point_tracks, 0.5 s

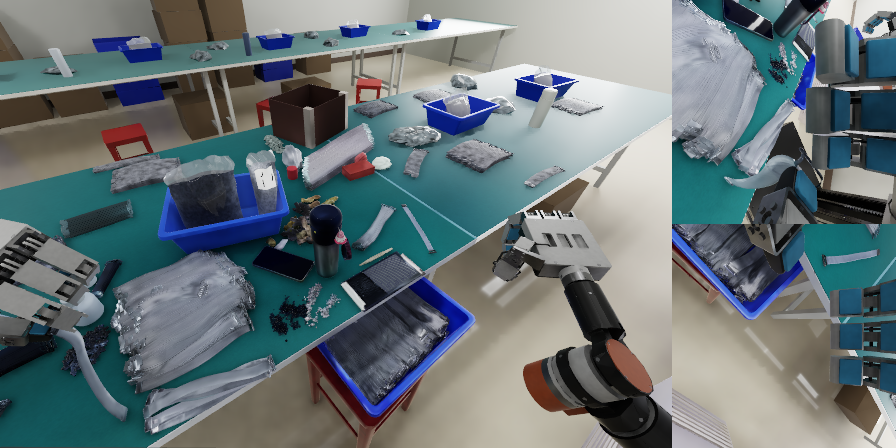R 384 87 650, 4 65 76, -67 58 -46, 41, tips -99 -62 138, -102 -116 138, -77 -133 134, -50 -149 132. L -398 151 427, 34 63 69, 92 -36 -13, 0, tips -99 74 130, -83 89 115, -48 87 88, -24 102 77. Base. Head 0 41. Camera 652, 1 -75 -66
0: (533.1, 228.8, 0.558)
1: (513.1, 254.2, 0.664)
2: (502.0, 271.8, 0.636)
3: (-0.099, -0.062, 0.138)
4: (-0.102, -0.116, 0.138)
5: (-0.077, -0.133, 0.134)
6: (-0.050, -0.149, 0.132)
10: (-34.8, 287.7, 0.344)
11: (71.0, 324.9, 0.426)
12: (60.0, 329.2, 0.429)
13: (-0.099, 0.074, 0.130)
14: (-0.083, 0.089, 0.115)
15: (-0.048, 0.087, 0.088)
16: (-0.024, 0.102, 0.077)
base: (0.000, 0.000, 0.000)
head: (0.000, 0.717)

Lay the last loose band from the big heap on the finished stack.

0: (533.1, 228.8, 0.559)
1: (513.2, 253.9, 0.664)
2: (501.8, 272.1, 0.636)
3: (-0.099, -0.063, 0.138)
4: (-0.102, -0.115, 0.137)
5: (-0.076, -0.132, 0.134)
6: (-0.050, -0.148, 0.131)
10: (1.3, 289.2, 0.356)
11: (95.4, 325.7, 0.439)
12: (84.2, 329.7, 0.441)
13: (-0.099, 0.075, 0.129)
14: (-0.083, 0.089, 0.116)
16: (-0.024, 0.101, 0.077)
